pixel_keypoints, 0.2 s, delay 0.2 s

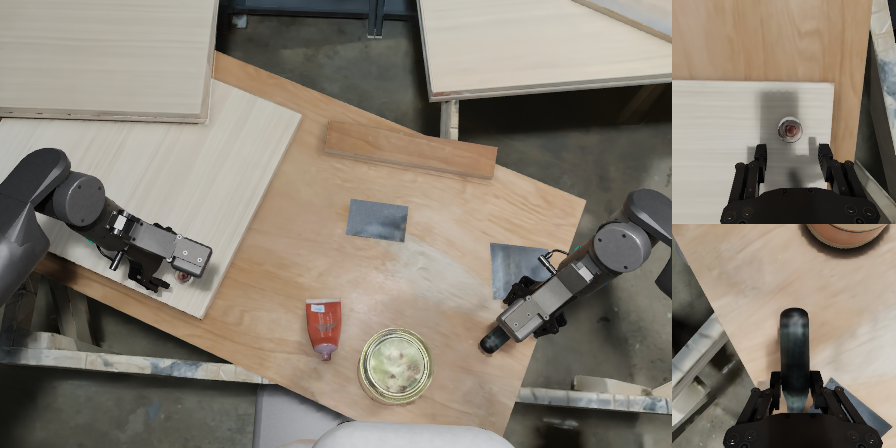R 274 145 989, -31 51 80, -63 -74 22, 28. L -251 65 993, 26 38 89, -38 88 -27, 49. Camera 1044, 0 -30 -96

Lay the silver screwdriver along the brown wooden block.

R716559509672618512664602506 L293521500325596499346531501
